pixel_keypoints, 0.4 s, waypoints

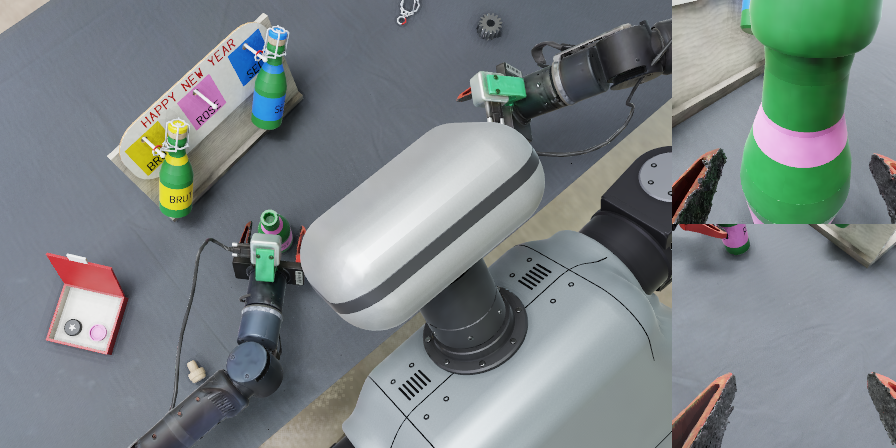R 200 -152 930, -71 22 67, -7 -97 25, 68. L -98 13 1022, 9 -83 56, 100 9 -3, 78. Camera 1064, 0 -24 -97

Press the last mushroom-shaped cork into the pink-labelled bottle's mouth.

R711302500639390499632304501 L427635476467537478409529478
